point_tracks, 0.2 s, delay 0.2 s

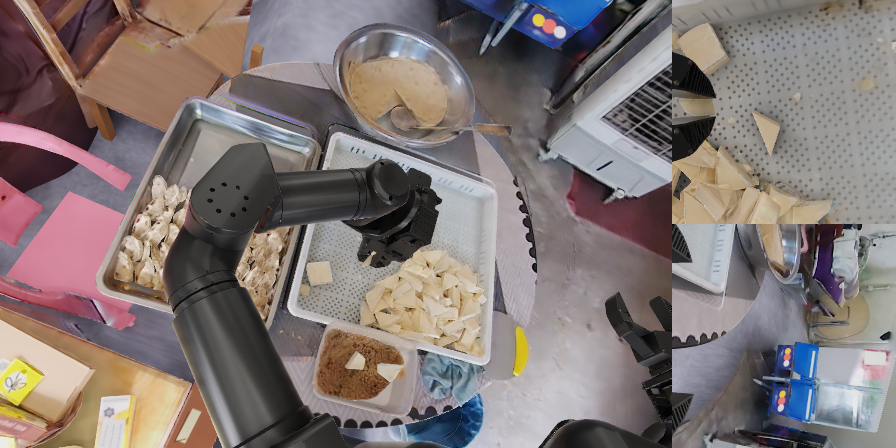R 574 130 826, -5 -78 62, 96 12 24, 94. L 71 71 892, -27 36 89, 91 41 11, 15. Camera 913, 26 -37 -89
0: (663.0, 350.4, 0.752)
1: (606.6, 288.2, 0.813)
2: (653.5, 293.2, 0.840)
10: (391.6, 239.2, 0.785)
11: (377.1, 261.3, 0.894)
12: (362.0, 254.6, 0.890)

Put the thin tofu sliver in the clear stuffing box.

10: (398.0, 264.7, 0.760)
11: (381.9, 284.9, 0.868)
12: (367.6, 277.3, 0.866)
